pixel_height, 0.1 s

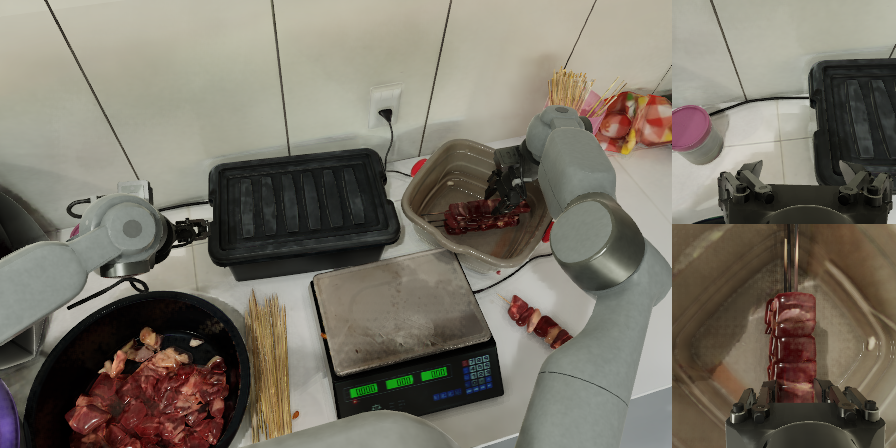R 375 883 682, -8 98 19, -20 -20 96, 43. L -291 719 493, -9 81 58, 99 0 15, 88. Camera 972, 0 81 58, 100 0 0

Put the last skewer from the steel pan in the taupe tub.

R490207090500500500519 L180232254500500500501
